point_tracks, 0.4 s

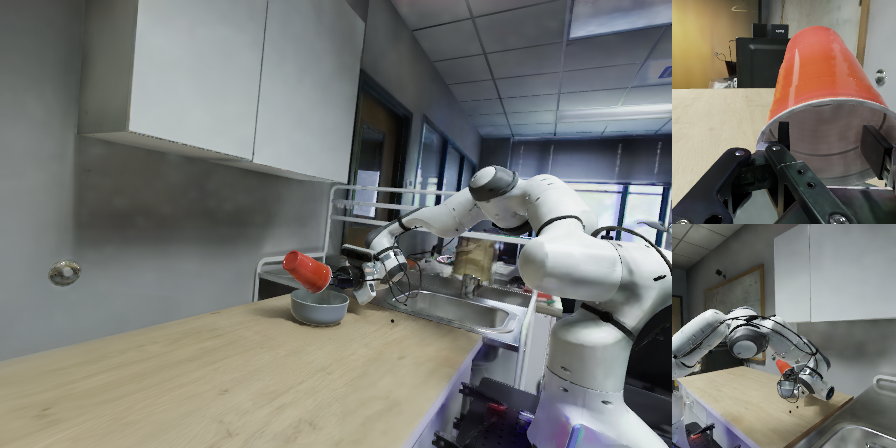R -61 157 947, -72 -10 -69, -68 -11 73, 57. Camera 496, 10 -99 -5
0: (343.9, 277.4, 1.030)
1: (323.5, 281.1, 0.919)
2: (306.8, 275.0, 0.975)

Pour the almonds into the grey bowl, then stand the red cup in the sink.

0: (348.9, 268.7, 1.044)
1: (330.0, 277.2, 0.933)
2: (312.5, 271.6, 0.987)
